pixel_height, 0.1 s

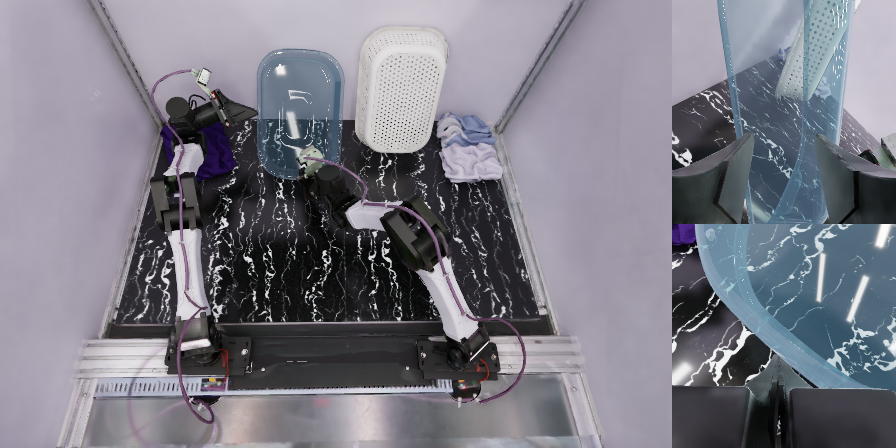R -73 909 640, -62 27 74, 77 0 64, 0. L -213 780 782, 88 -11 47, 29 -64 -71, 53. Camera 958, 3 88 47, 100 -4 0

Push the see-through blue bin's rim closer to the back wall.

R300175054501501501500 L250111171498495507507
